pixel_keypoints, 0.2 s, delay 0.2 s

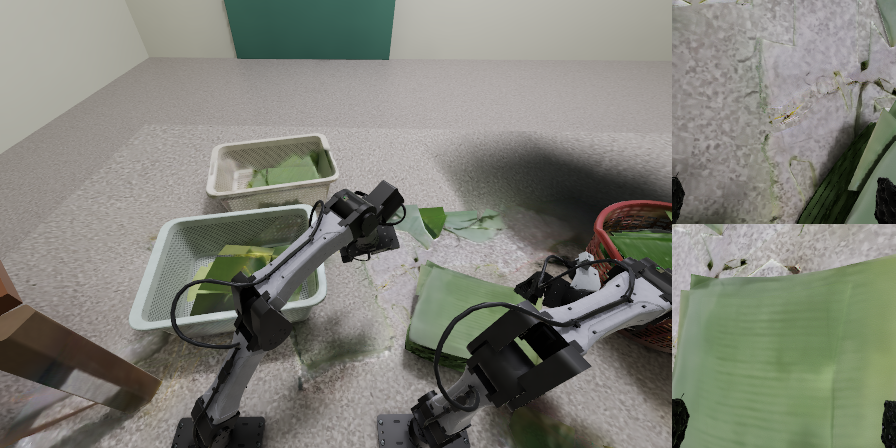R 450 169 655, -15 15 98, 85 52 5, 94. L 87 65 759, 19 33 92, 96 -28 -10, 94. Camera 820, -1 -69 -72

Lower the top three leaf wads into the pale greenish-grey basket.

R778659533703611517733654536 L560535566592540529554568552
